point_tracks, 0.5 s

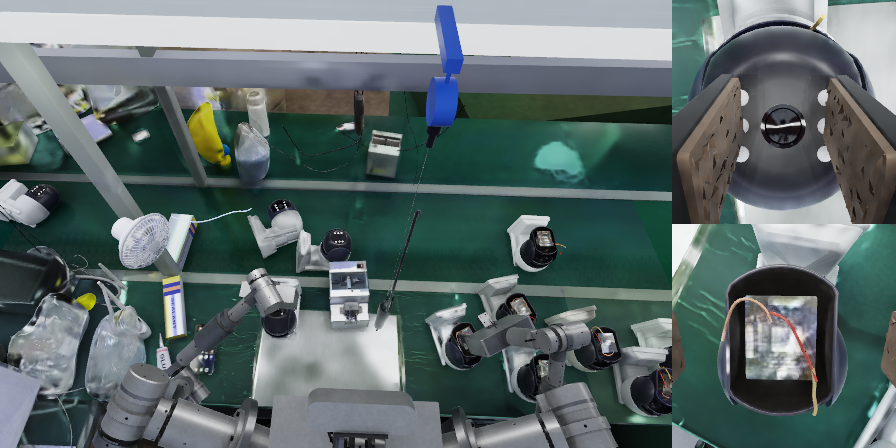R 394 304 1163, -18 19 96, 90 -36 24, 78. L -179 250 1256, 3 42 91, 99 10 -8, 30. Camera 1376, 1 -55 -83
0: (499.7, 334.9, 1.047)
1: (461.3, 339.3, 1.151)
2: (489.8, 324.7, 1.175)
10: (270.1, 295.8, 1.147)
11: (285.1, 307.0, 1.253)
12: (269.2, 305.0, 1.258)

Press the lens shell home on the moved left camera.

0: (499.8, 334.9, 1.047)
1: (461.3, 339.4, 1.151)
2: (489.8, 324.8, 1.175)
10: (270.4, 297.0, 1.152)
11: (285.1, 307.9, 1.259)
12: (269.4, 306.0, 1.263)
